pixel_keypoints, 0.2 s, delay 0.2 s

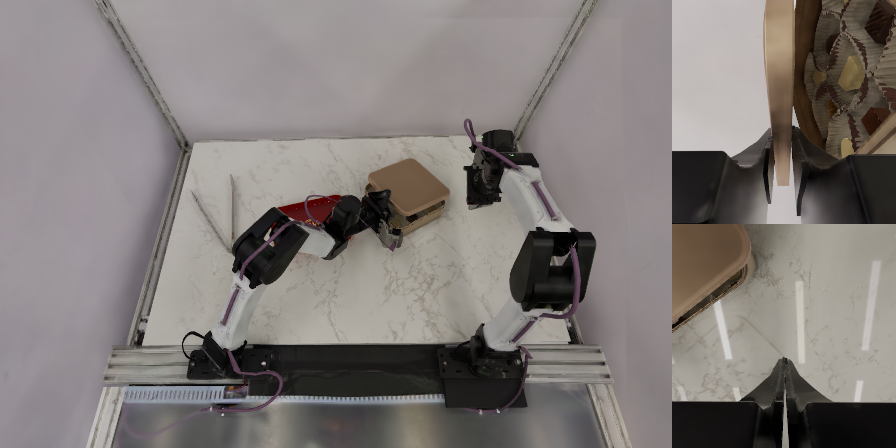R 359 -55 976, 4 10 99, 100 2 -5, 0. L 147 -79 1052, 83 -37 41, -8 65 76, 13. Camera 974, -3 -51 -86

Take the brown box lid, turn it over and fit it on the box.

L517484514550467508551460517
